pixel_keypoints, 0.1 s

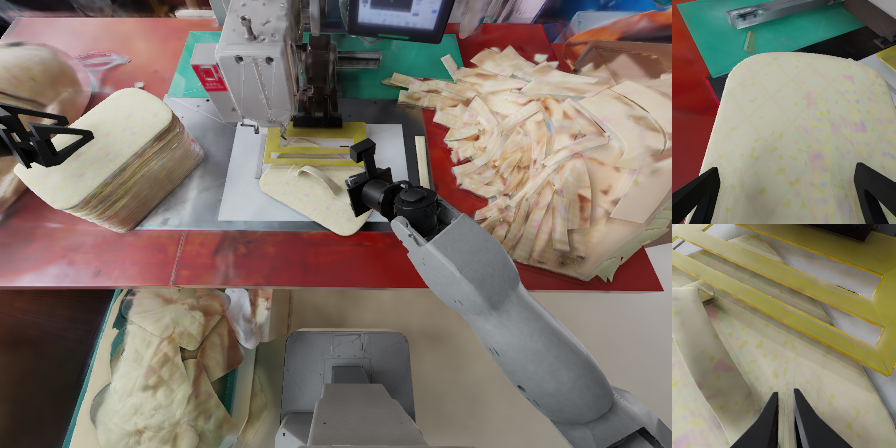R 34 -97 548, -47 -38 80, 84 -48 26, 9. L -495 -180 443, 48 -47 74, 85 46 -25, 83. Camera 516, 0 -35 -94

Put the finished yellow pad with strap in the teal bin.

R542455511504440506517430510 L135373499247368502218340498
